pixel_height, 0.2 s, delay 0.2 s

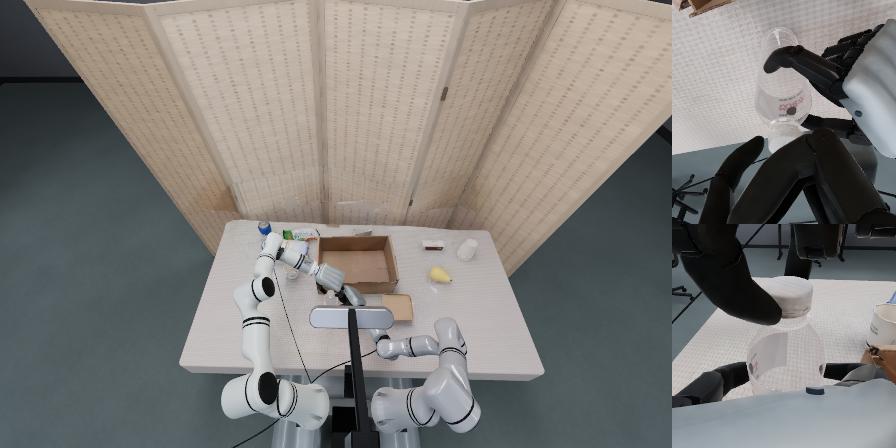R -32 1096 462, -95 31 -6, -7 0 100, 55, tips -1 97 123, -13 139 143, -18 80 87, -32 84 75, -49 86 65. L -34 1029 463, -11 91 -39, 96 -1 -29, 34, tips 17 94 120, 41 123 143, 31 82 79, 47 86 69, 60 82 57. Camera 1229, -1 78 62, 100 1 0

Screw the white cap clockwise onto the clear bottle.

R332300134500501500493t500499501i500500500 L331294197500492501507t500500500i500500500
